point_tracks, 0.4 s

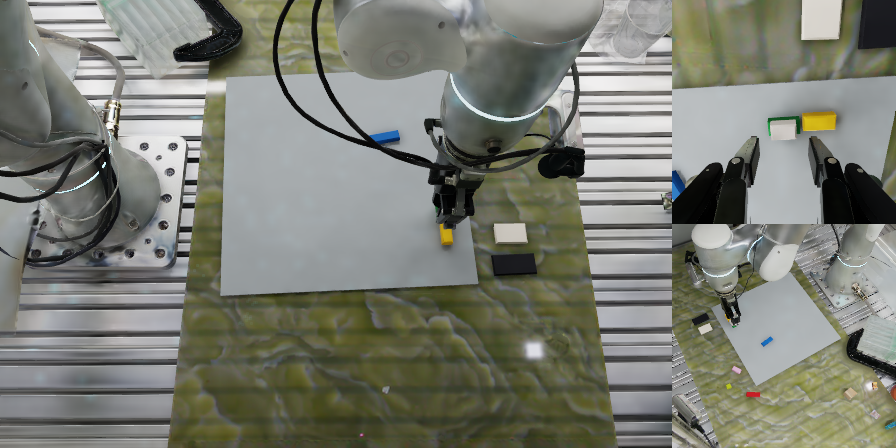R 158 -31 848, -1 36 93, -1 93 -36, 40. Camera 827, -1 -36 -93
0: (459.4, 166.5, 0.736)
1: (441.4, 184.7, 0.859)
2: (443.5, 222.3, 0.837)

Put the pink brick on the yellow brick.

0: (466.0, 158.7, 0.716)
1: (452.6, 179.0, 0.839)
2: (445.0, 216.0, 0.818)
